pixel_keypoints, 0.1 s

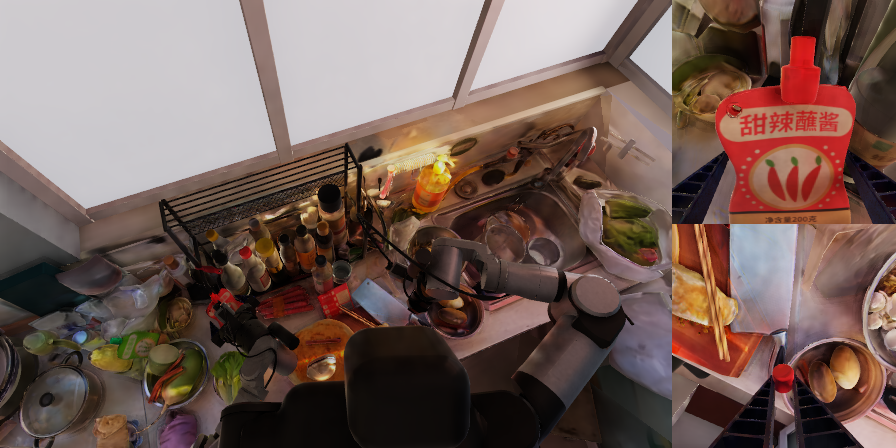R 232 216 1028, -6 42 91, 57 -73 37, 16. L -345 264 1134, -69 -29 66, 62 -70 34, 103. Camera 1202, -2 -46 -89

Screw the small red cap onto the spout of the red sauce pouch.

R595599500580620503584610497 L409655501400610497377647504
